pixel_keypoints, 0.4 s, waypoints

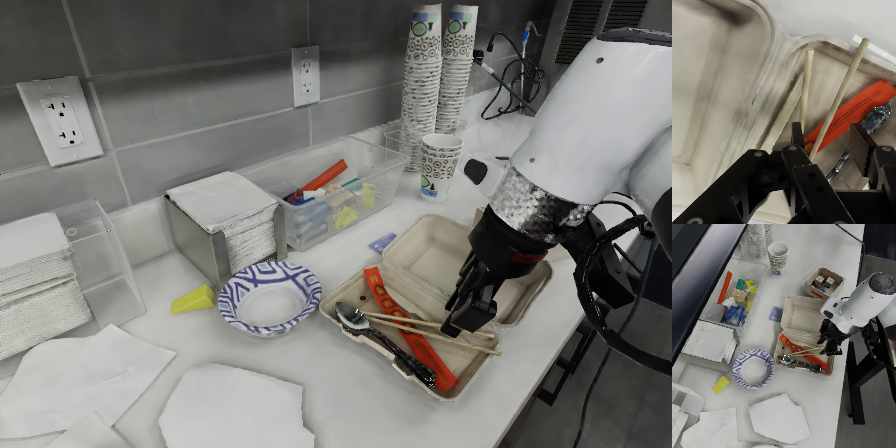R 153 120 490, -25 76 60, -36 50 -79, 39. Camera 431, 1 -84 -54

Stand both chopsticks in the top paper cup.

R646572556607641542601684553
